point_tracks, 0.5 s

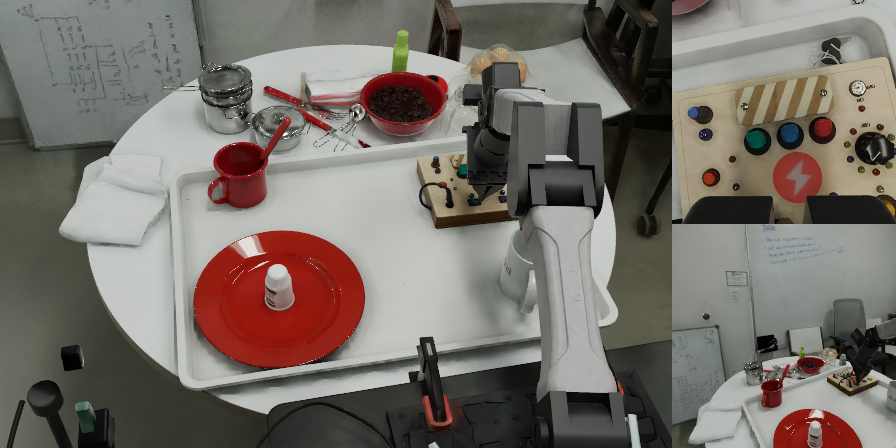R 241 -47 1276, -1 29 96, 100 3 0, 0. Camera 947, 0 -69 -73
0: (496.6, 169.9, 1.161)
1: (475.5, 195.6, 1.276)
2: (487.6, 196.0, 1.276)

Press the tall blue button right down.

0: (494.9, 146.8, 1.125)
1: (473.3, 171.3, 1.242)
2: (485.6, 171.3, 1.242)
